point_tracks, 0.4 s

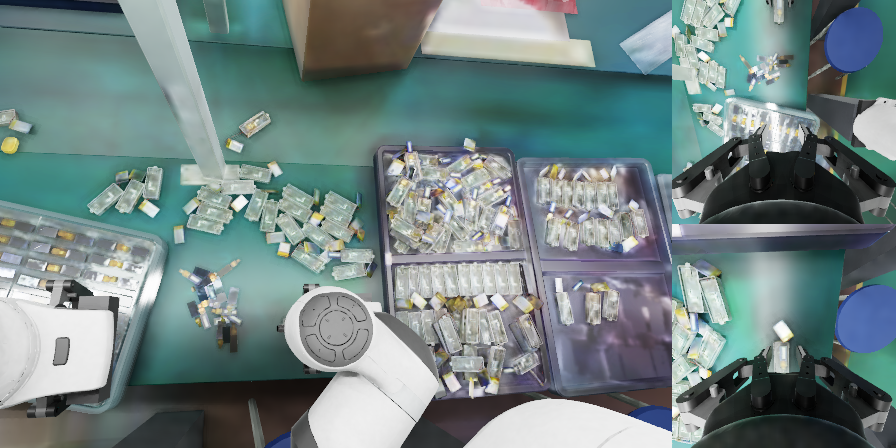R -48 178 685, -15 25 96, 2 97 -25, 40. L -303 144 487, -14 24 96, 2 97 -23, 50. Camera 720, 15 -24 -96
0: (314.6, 327.7, 0.570)
1: (307.8, 309.9, 0.692)
2: (308.0, 345.8, 0.677)
10: (30.5, 348.3, 0.371)
11: (85.2, 372.1, 0.479)
12: (92.1, 312.7, 0.495)

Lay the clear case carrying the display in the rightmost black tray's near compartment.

0: (313.7, 326.8, 0.572)
1: (306.9, 309.3, 0.694)
2: (307.1, 345.0, 0.680)
10: (30.6, 348.2, 0.371)
11: (85.2, 372.1, 0.478)
12: (92.1, 312.8, 0.495)
